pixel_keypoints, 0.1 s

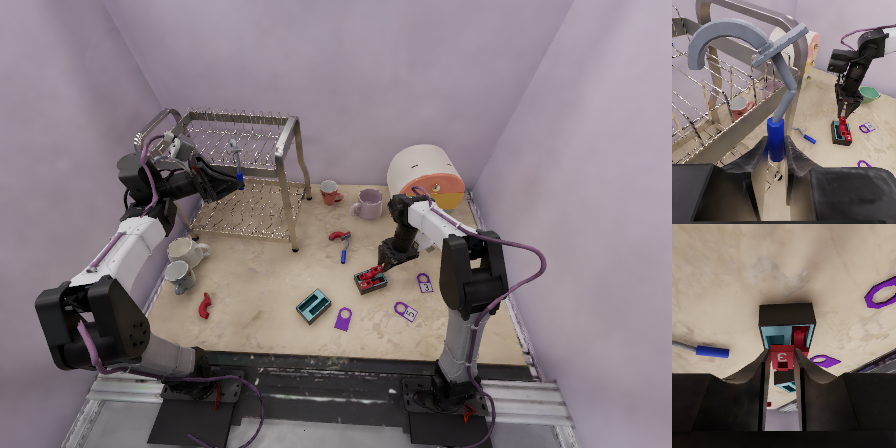R 154 132 831, -5 68 73, 34 70 -63, 22. L -252 -111 672, 88 -38 28, 46 62 -64, 15. Camera 801, -1 -63 -78

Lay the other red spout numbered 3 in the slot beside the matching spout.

R555519481545548482550560491 L357466507406445513404439499
